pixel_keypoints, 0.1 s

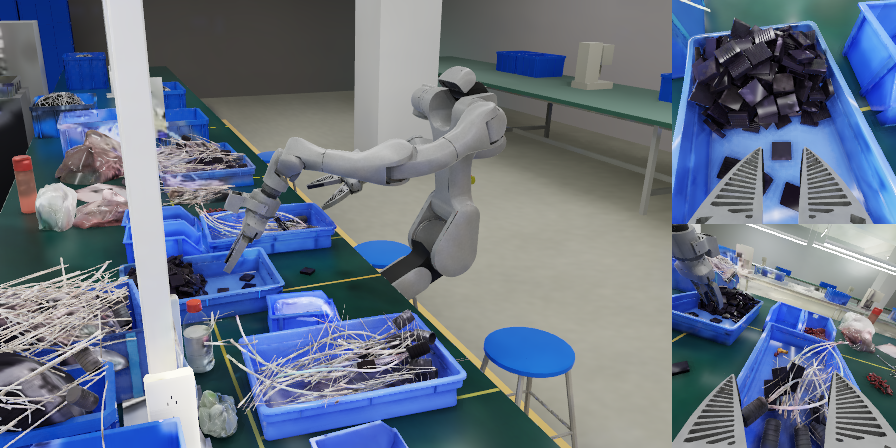R -66 -95 2156, -88 46 -14, -41 -58 70, 118. L -309 115 1800, -50 83 23, -14 -34 93, 50. Camera 821, 0 -94 -34

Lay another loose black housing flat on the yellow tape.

L409516500390558502390575497
